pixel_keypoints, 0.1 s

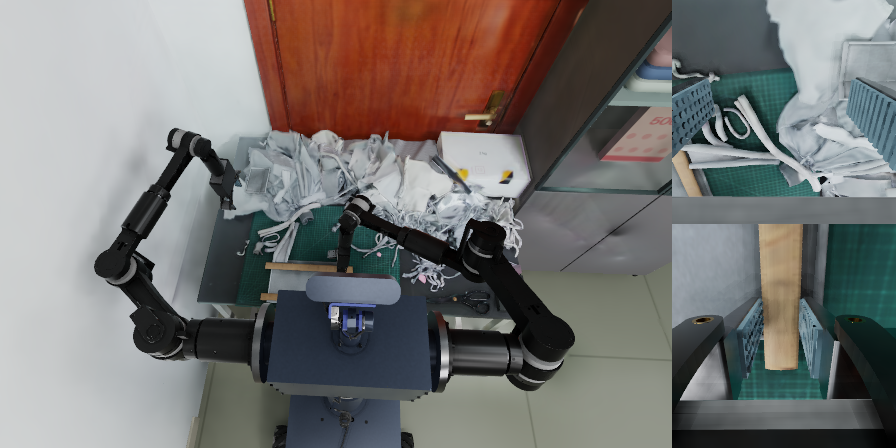R 19 164 1438, -5 49 87, 5 -87 49, 25. L -363 -98 1387, 2 33 95, 14 -94 32, 82. Camera 1360, -1 -49 -87

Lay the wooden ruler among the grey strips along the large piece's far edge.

R507545500505576497505554503 L391439500404439501398481499
